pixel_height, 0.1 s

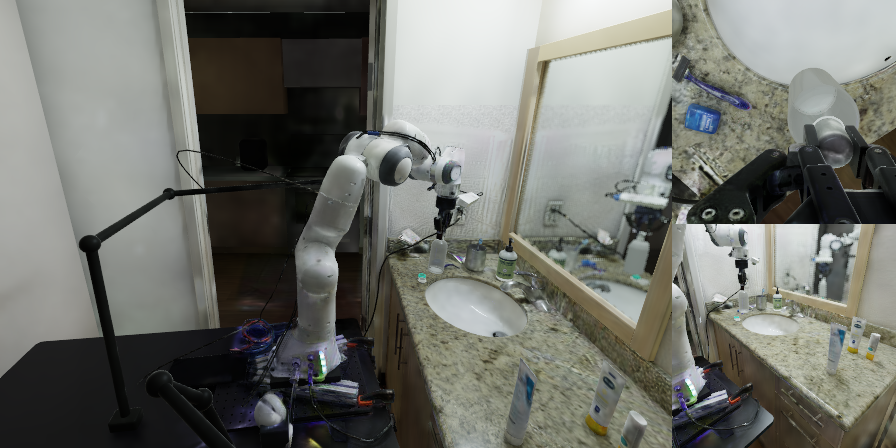R 419 496 1293, -4 100 0, -62 -3 -78, 26. Camera 704, 0 33 95, 100 0 0

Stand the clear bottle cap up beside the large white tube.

R447239210501501496474
